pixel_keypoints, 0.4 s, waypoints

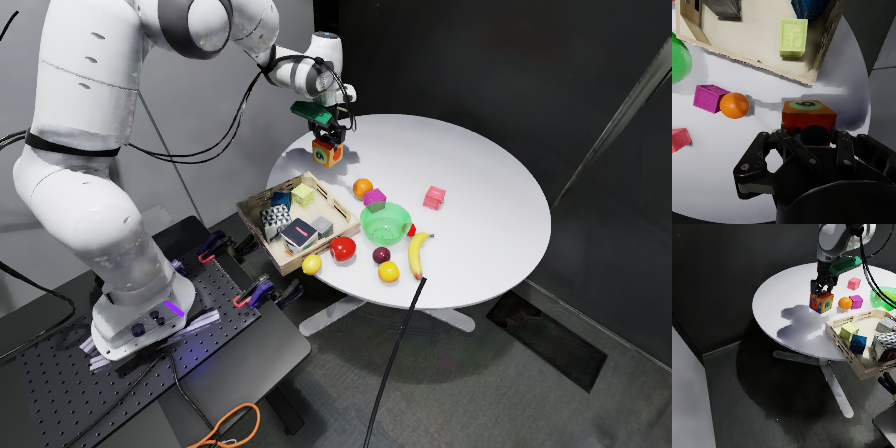R -33 -270 1069, -3 65 76, -80 -47 37, 69. Camera 758, 0 -67 -75

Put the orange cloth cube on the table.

R494349551500397553490390538
